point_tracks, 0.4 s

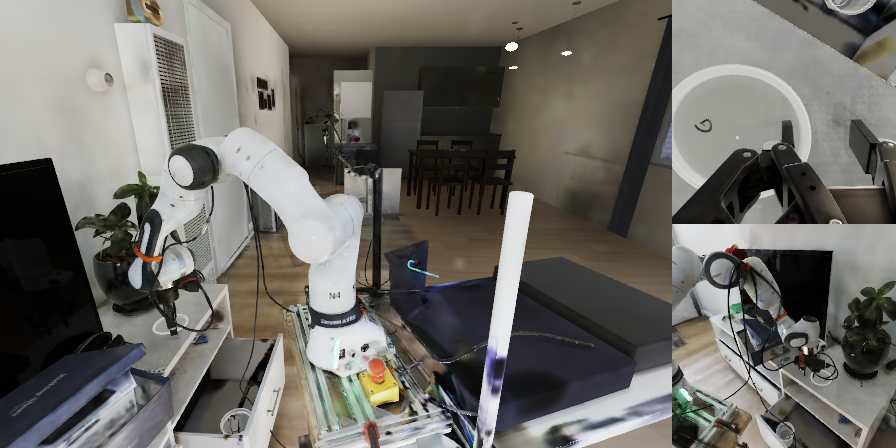R -559 359 1137, 3 95 32, 45 28 -85, 46. Camera 1247, 0 -95 -33
0: (167.2, 297.7, 1.099)
1: (173.6, 323.1, 1.165)
2: (174.2, 333.4, 1.109)

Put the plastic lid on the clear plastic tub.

0: (165.4, 299.9, 1.105)
1: (171.0, 324.9, 1.172)
2: (171.5, 335.5, 1.116)
